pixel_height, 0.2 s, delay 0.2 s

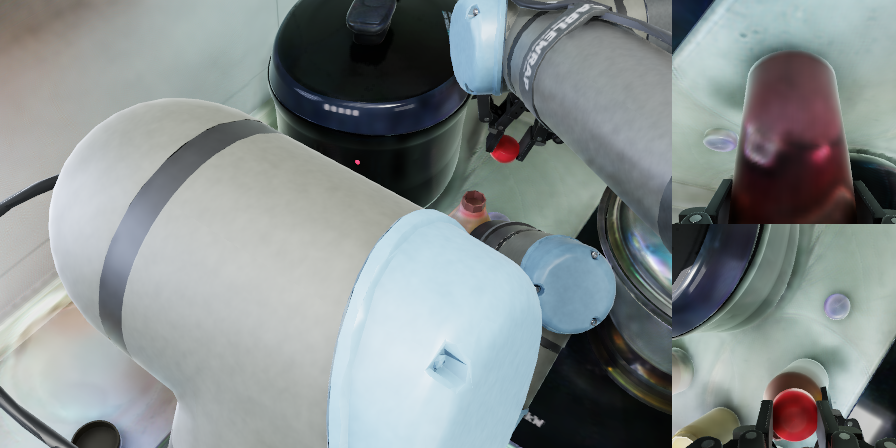R 189 562 632, -22 97 14, 96 24 -14, 31. L 156 701 603, -12 69 71, -99 0 -16, 75. Camera 799, 0 74 67, 100 0 0

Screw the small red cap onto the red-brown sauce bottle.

R481160244486463472469 L465246098500500500459
